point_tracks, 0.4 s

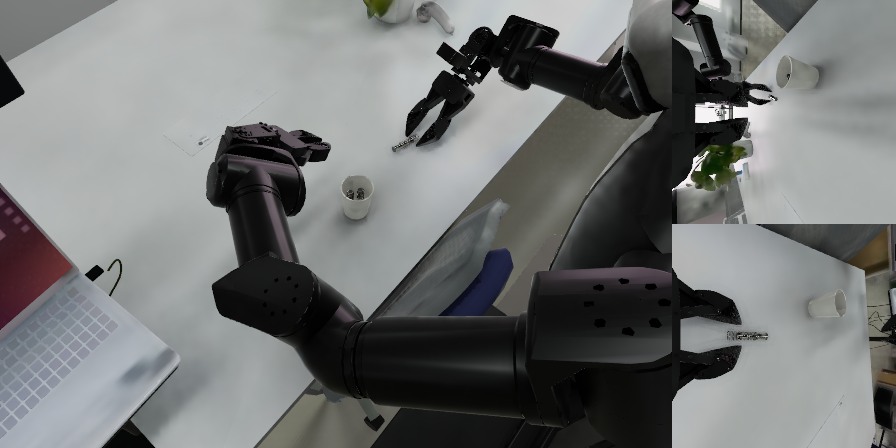R 186 -205 1222, -58 72 38, -57 -69 44, 34. L -28 -158 1011, 51 -21 84, -77 -54 33, 16. Camera 936, 0 -53 -85
0: (447.9, 96.6, 1.176)
1: (421.8, 144.9, 1.210)
2: (407.2, 130.8, 1.234)
10: (285.7, 149.0, 0.911)
11: (314.9, 139.3, 1.017)
12: (328.7, 148.1, 1.005)

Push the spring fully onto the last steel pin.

0: (447.1, 98.1, 1.181)
1: (420.9, 146.2, 1.215)
2: (406.5, 132.0, 1.239)
10: (285.7, 149.1, 0.911)
11: (315.1, 139.5, 1.017)
12: (328.5, 148.0, 1.005)
